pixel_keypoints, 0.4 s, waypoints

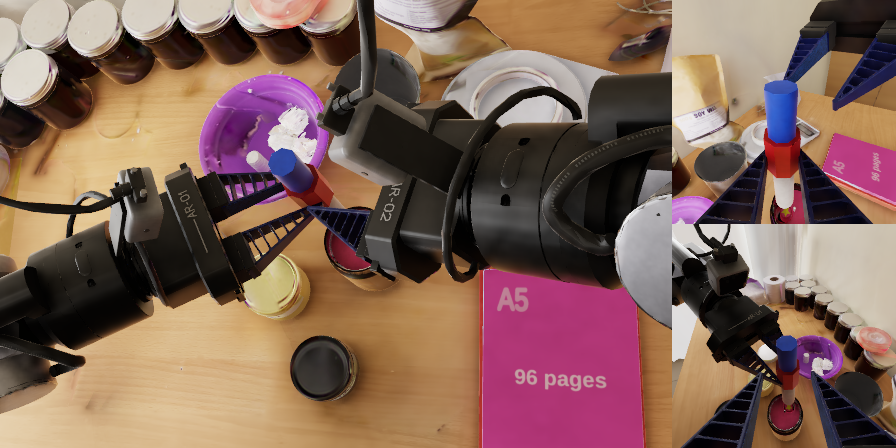R -5 -34 529, -73 -12 67, 33 -93 19, 50. L -26 -27 593, 91 -42 4, 40 84 -37, 30. Camera 740, -28 -27 -92

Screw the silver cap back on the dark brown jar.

R637610577486574575577412558 L352432452493367485483338466
